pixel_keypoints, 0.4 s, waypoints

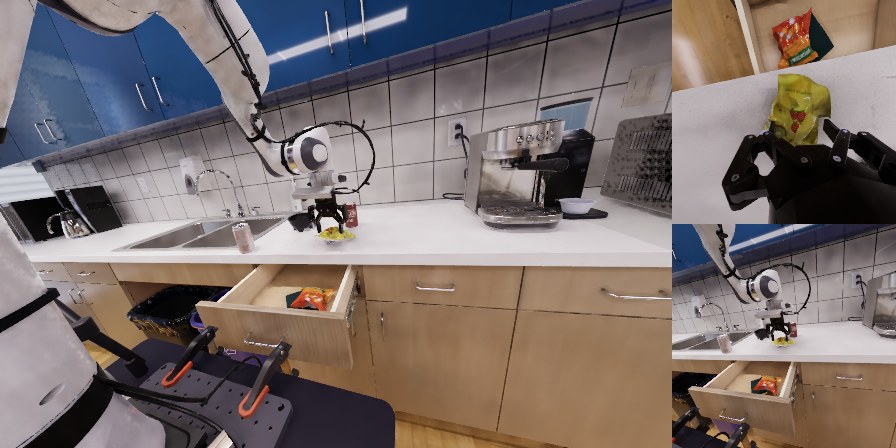R -20 32 708, 14 94 30, -90 0 44, 84. Camera 464, -14 -94 -30

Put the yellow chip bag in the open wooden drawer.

R484472453506522458475522453
